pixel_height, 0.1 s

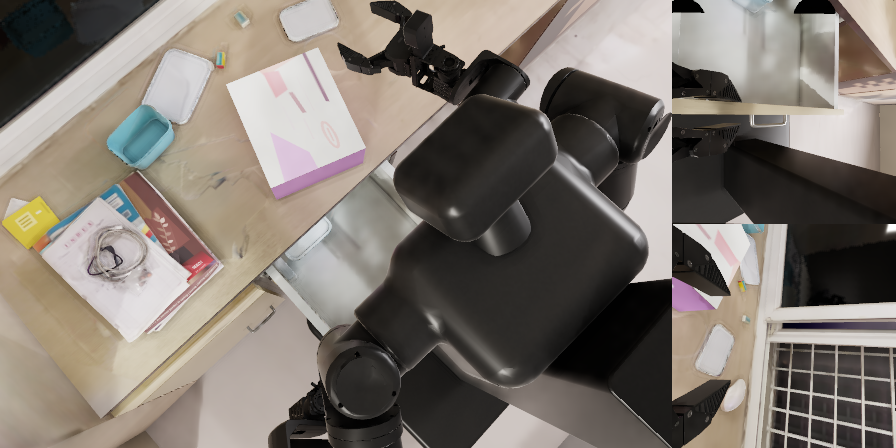R 28 929 602, -76 28 58, 60 -2 80, 108. L 91 1135 -53, 50 70 50, 70 1 -72, 30. Camera 1296, 0 98 19, 100 0 0

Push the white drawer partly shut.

L381346160499500500497
